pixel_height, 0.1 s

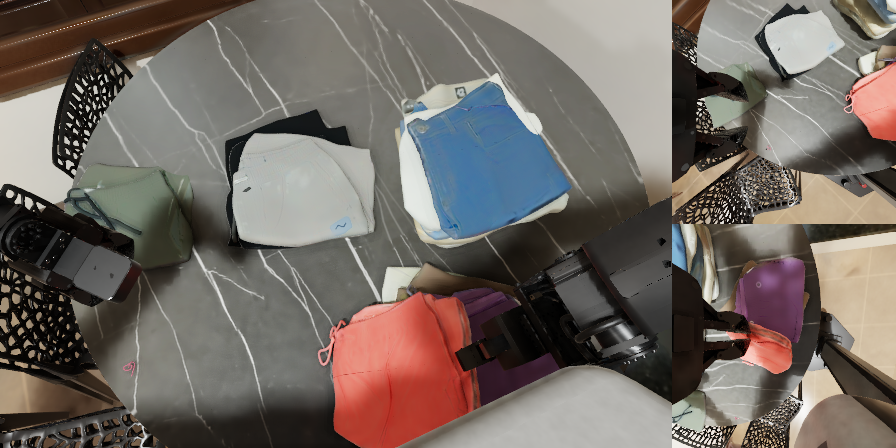R 183 628 84, -20 98 -7, -90 -22 -38, 8. L -322 621 202, 4 99 9, -41 10 -91, 46. Camera 844, 0 91 42, 100 0 0

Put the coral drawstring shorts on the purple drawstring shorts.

R476357208501500499492 L118274222500500500499
